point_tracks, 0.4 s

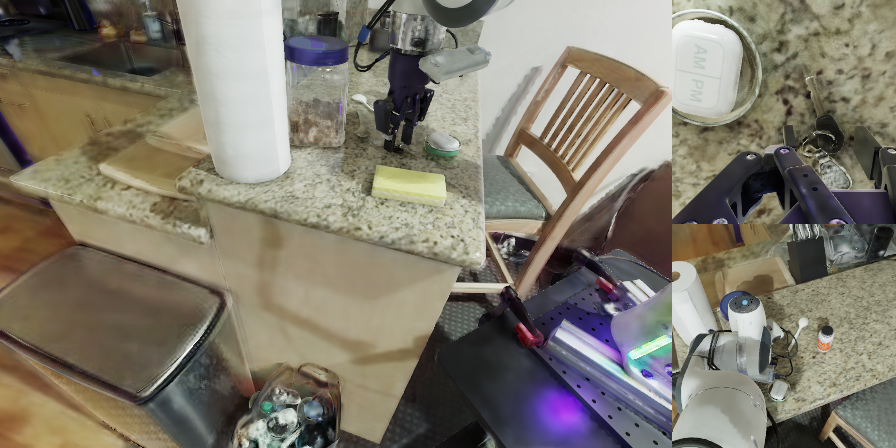R 122 -161 636, -3 75 66, -76 41 -50, 46. Camera 313, 5 -75 -66
0: (408.6, 77.6, 0.557)
1: (408.9, 137.4, 0.652)
2: (386.5, 146.7, 0.620)

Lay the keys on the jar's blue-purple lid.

0: (407.5, 81.6, 0.562)
1: (399.3, 143.2, 0.647)
2: (392.5, 146.0, 0.637)
